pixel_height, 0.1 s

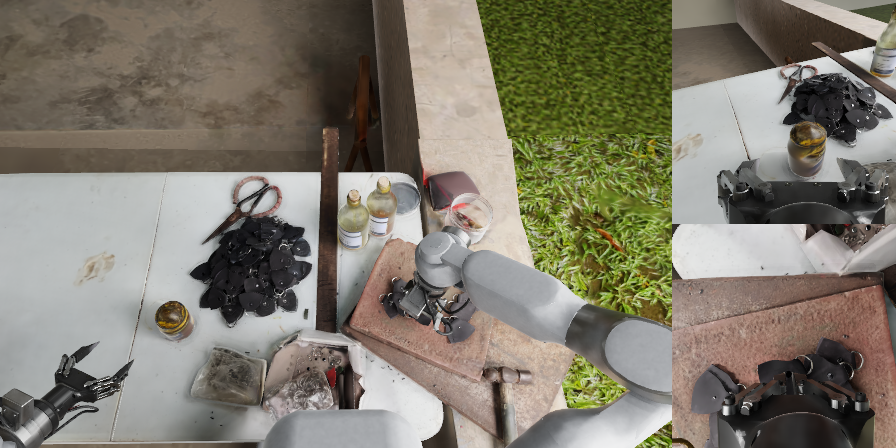R 176 1081 356, 0 100 0, -81 0 58, 7. L -474 1000 245, 31 57 76, 92 1 -39, 88. Camera 1181, -1 88 48, 100 1 0

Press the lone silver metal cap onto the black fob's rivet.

R414317097500500500497
